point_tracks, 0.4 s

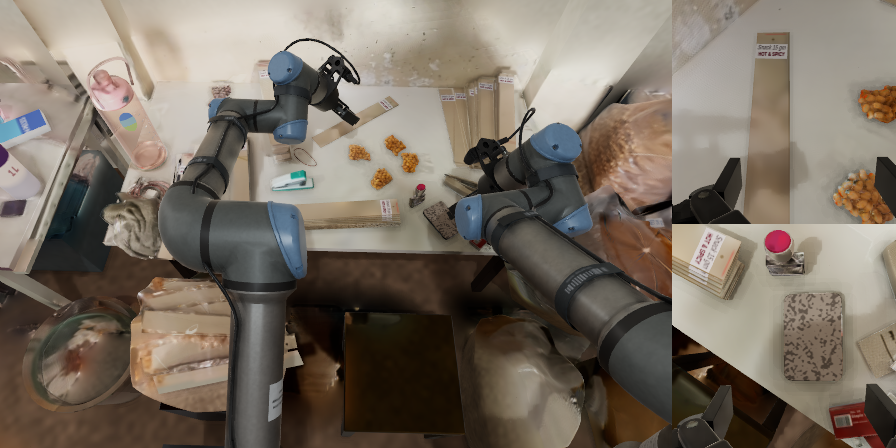R 308 -35 974, -26 34 90, 84 -38 38, 87. L 33 -323 1158, 49 7 87, 59 70 -39, 88. Camera 958, 1 -49 -87
0: (493.7, 188.5, 0.866)
1: (447.1, 217.6, 0.954)
2: (479.0, 201.4, 0.995)
10: (326.2, 97.2, 1.054)
11: (359.2, 122.8, 1.137)
12: (336.5, 100.6, 1.179)

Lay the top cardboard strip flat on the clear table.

0: (493.7, 188.5, 0.866)
1: (447.0, 217.6, 0.954)
2: (479.0, 201.4, 0.995)
10: (325.9, 97.7, 1.056)
11: (358.9, 123.2, 1.138)
12: (336.2, 101.2, 1.181)
